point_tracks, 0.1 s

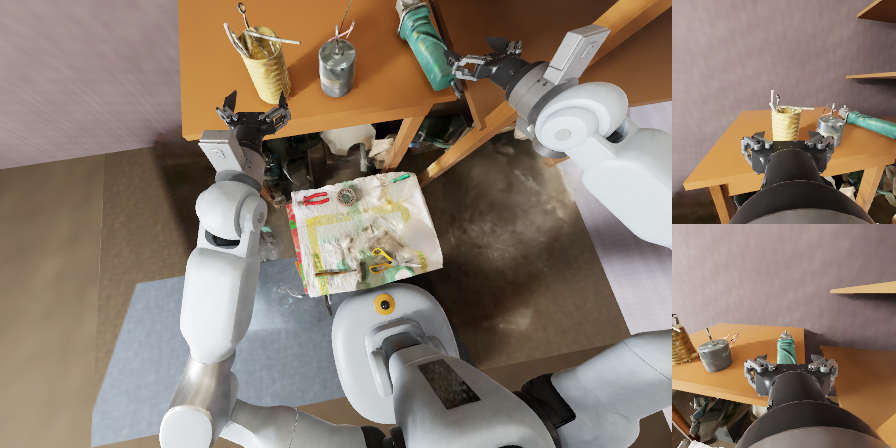R 288 -401 490, -31 -80 51, 94 -33 7, 101. L -167 -291 479, 1 -91 41, 100 1 -1, 101. Camera 1022, 0 -21 -98
0: (502.5, 68.5, 0.429)
1: (440.3, 52.3, 0.486)
2: (489.1, 37.5, 0.494)
10: (250.3, 131.9, 0.430)
11: (287.2, 91.2, 0.479)
12: (231.8, 91.0, 0.479)

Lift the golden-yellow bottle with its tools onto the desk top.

0: (502.6, 68.5, 0.429)
1: (440.3, 52.3, 0.486)
2: (489.3, 37.5, 0.494)
10: (249.9, 134.4, 0.428)
11: (287.2, 93.3, 0.476)
12: (231.4, 93.1, 0.477)
